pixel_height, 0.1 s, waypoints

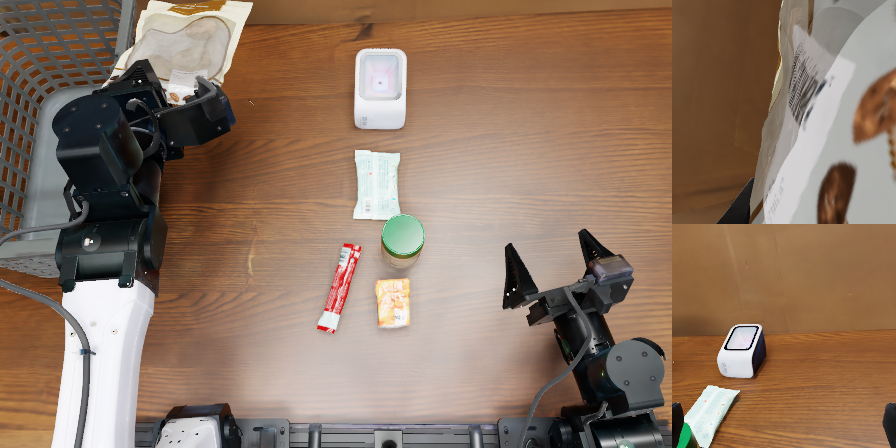R 235 712 218, -23 3 97, 96 16 22, 101. L -249 548 380, -11 28 95, 6 96 -27, 21. Camera 915, -5 94 33, 100 5 0

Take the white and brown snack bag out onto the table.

R549246203500500500500 L153099343504487504495
